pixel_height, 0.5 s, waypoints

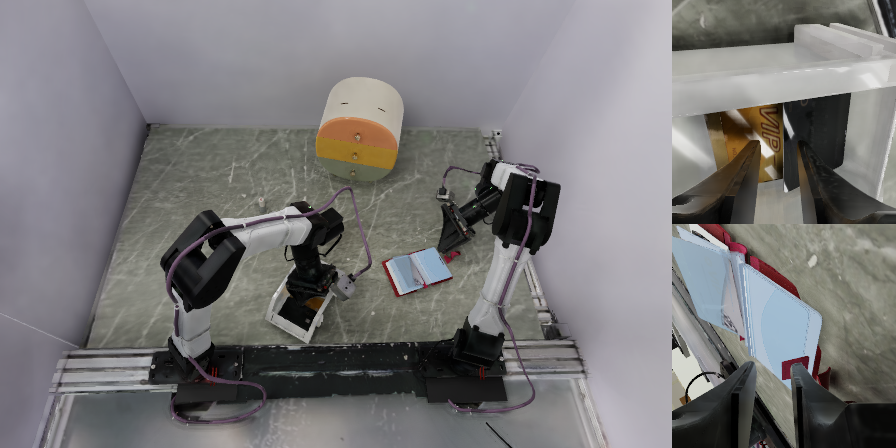R 324 900 474, -74 61 -29, 57 79 22, 23. L -37 897 322, 19 87 -46, -44 -35 -83, 21. Camera 938, 4 86 51, 100 -4 0

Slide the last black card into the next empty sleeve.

R442247037500500500501 L305302036493500501501
